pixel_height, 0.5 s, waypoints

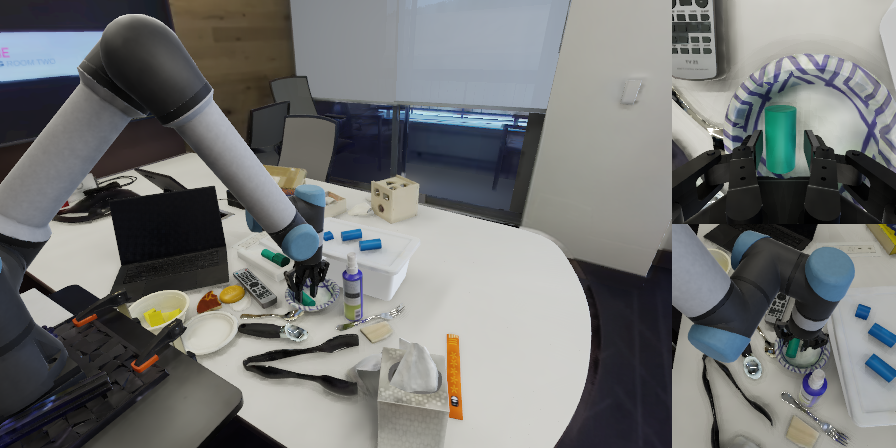R -107 616 784, -11 99 -9, 77 14 62, 38. Camera 653, -2 46 89, 100 4 0

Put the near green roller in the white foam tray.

R306295031500500500499
